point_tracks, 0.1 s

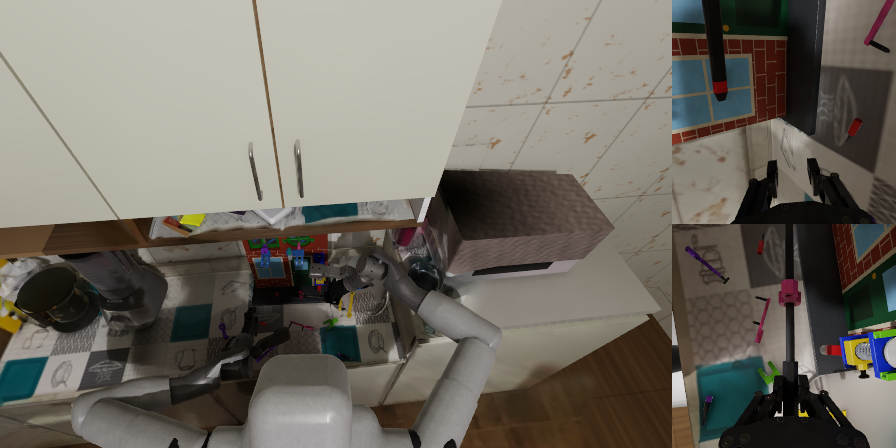R -31 245 1167, -53 46 71, 7 -81 58, 15. L -277 308 1178, -2 -32 95, 9 94 32, 30. Camera 1231, 2 -63 -77
0: (346.3, 284.7, 1.082)
1: (326.3, 301.7, 1.157)
2: (327.2, 292.0, 1.177)
10: (246.7, 336.5, 1.064)
11: (255.7, 320.8, 1.186)
12: (253.3, 308.1, 1.170)

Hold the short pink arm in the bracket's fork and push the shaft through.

0: (346.2, 284.6, 1.081)
1: (326.4, 299.4, 1.161)
2: (326.9, 293.9, 1.173)
10: (255.5, 339.1, 1.057)
11: (266.2, 319.9, 1.176)
12: (260.4, 308.2, 1.157)
